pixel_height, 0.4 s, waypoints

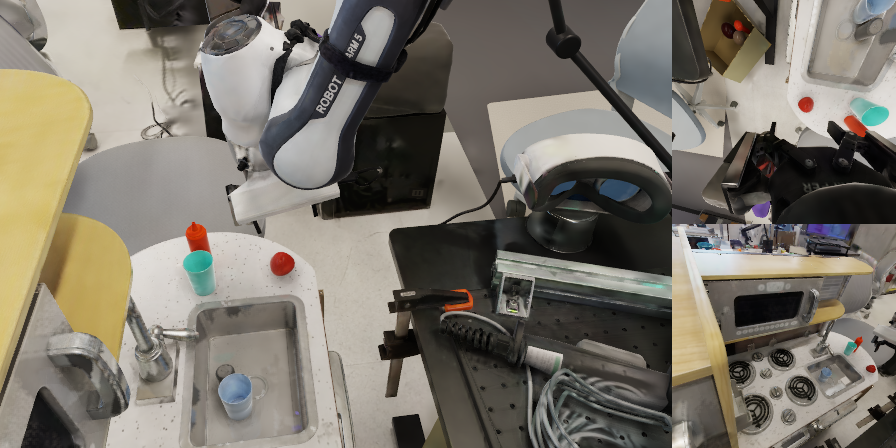R -77 575 596, 10 98 17, -95 14 -26, 88. Camera 697, 0 70 72, 100 0 0

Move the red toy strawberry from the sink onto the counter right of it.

R286221125500500500500
